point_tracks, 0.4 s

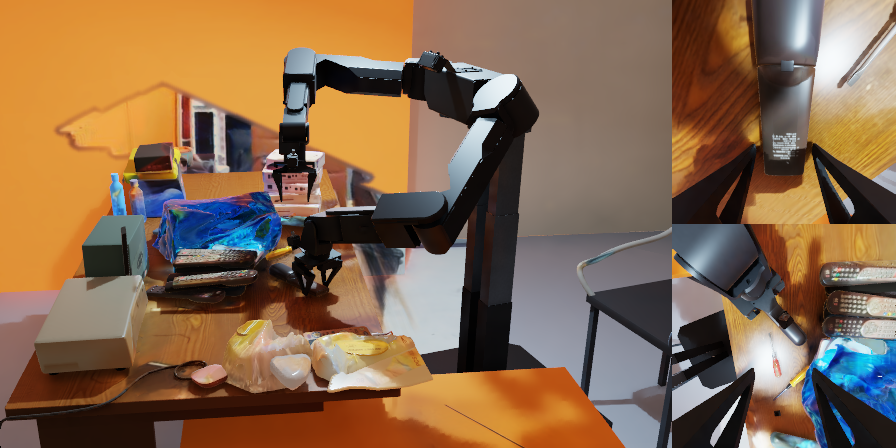R -105 -67 1959, 0 100 3, -100 0 1, 64. L -51 155 1910, -9 90 43, 72 -24 65, 65. Camera 816, 0 -94 -34
0: (294.7, 150.1, 1.955)
1: (311.4, 197.4, 1.959)
2: (278.3, 197.5, 1.959)
10: (319.2, 243.7, 1.859)
11: (327.8, 281.7, 1.938)
12: (302.6, 291.7, 1.883)

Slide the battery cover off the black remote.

0: (294.6, 150.2, 1.955)
1: (311.6, 197.5, 1.959)
2: (278.0, 197.6, 1.959)
10: (318.9, 241.6, 1.856)
11: (327.5, 279.8, 1.936)
12: (301.6, 289.6, 1.880)
